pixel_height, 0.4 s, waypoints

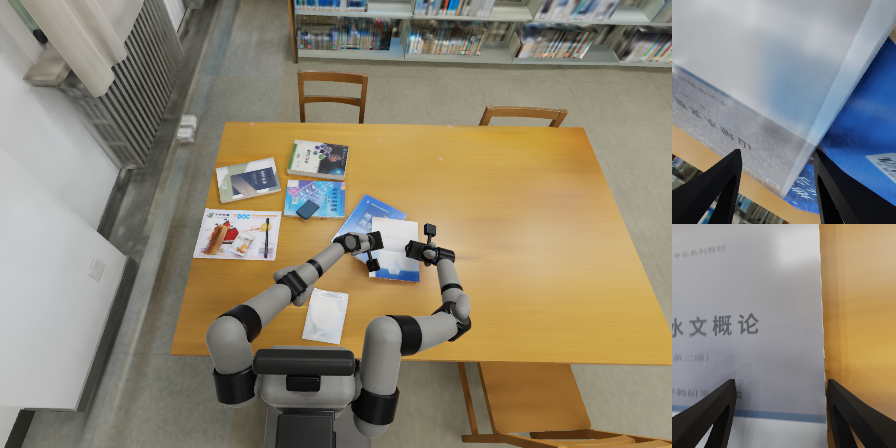R 334 1260 649, -22 81 55, 94 32 -9, 56. L 179 1241 669, 40 81 43, -89 45 -3, 46. Camera 1287, 2 85 52, 100 -2 0

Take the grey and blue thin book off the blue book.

R411248039501499502499 L377242059500501499499
